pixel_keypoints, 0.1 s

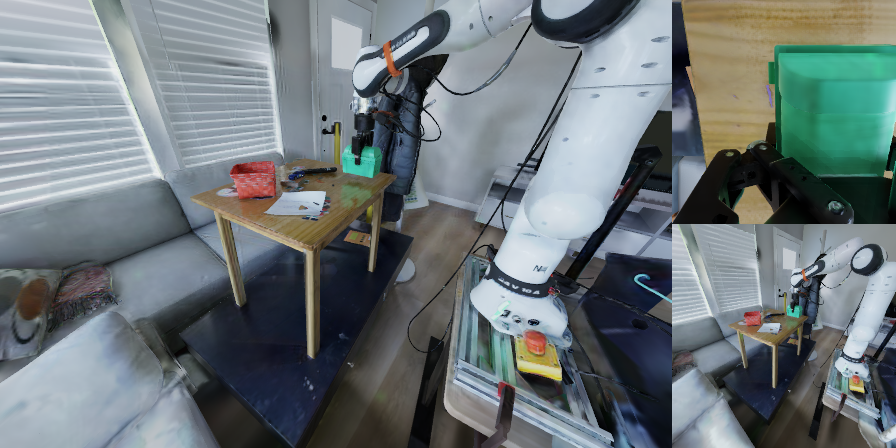R 101 -246 853, 0 85 53, -51 46 -73, 74. Camera 302, 1 -86 -52

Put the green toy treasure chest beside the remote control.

R526355549527400526522405562
